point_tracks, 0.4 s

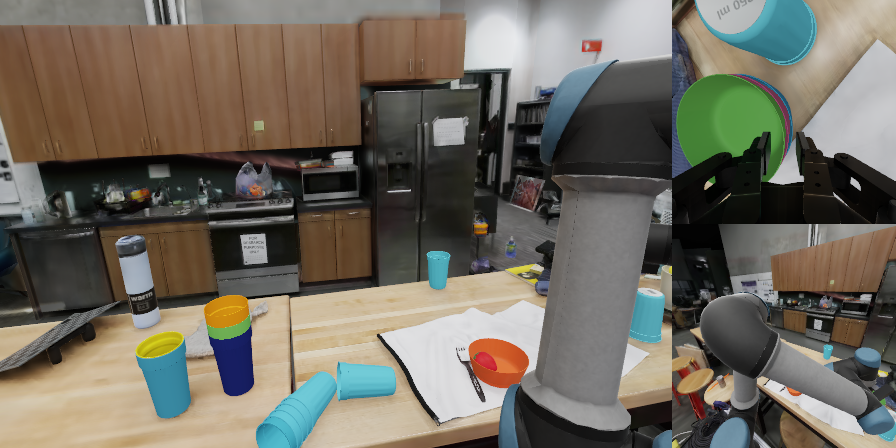R 652 191 862, 16 86 49, -39 51 -76, 24. Camera 540, -6 -96 -27
0: (606.1, 261.8, 0.803)
1: (593.9, 294.3, 0.879)
2: (597.2, 306.1, 0.846)

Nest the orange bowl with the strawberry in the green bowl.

0: (608.3, 253.9, 0.788)
1: (595.7, 287.6, 0.864)
2: (599.1, 299.4, 0.831)
